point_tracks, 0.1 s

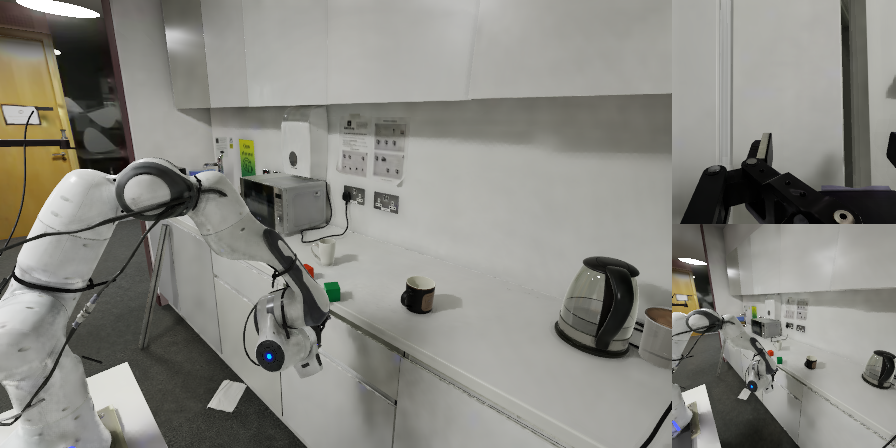R -38 335 1031, 31 14 94, 33 -94 3, 87. Camera 578, 1 -95 -30
0: (308.8, 337.7, 0.919)
1: (318.2, 347.1, 1.029)
2: (329.3, 314.4, 1.033)

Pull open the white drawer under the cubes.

0: (316.2, 339.8, 0.945)
1: (324.4, 349.0, 1.055)
2: (335.4, 317.1, 1.060)
